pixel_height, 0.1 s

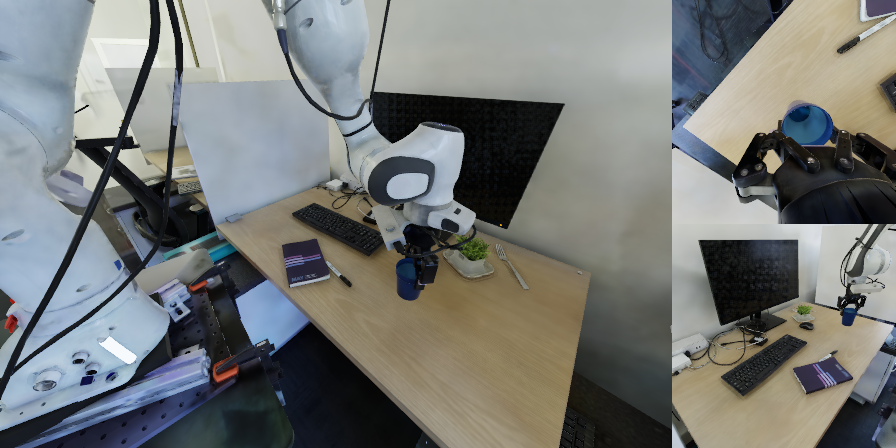R 182 427 428, 2 100 0, -7 0 100, 75. Camera 567, -1 54 84, 100 2 0

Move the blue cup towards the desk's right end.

R431283138499511502461
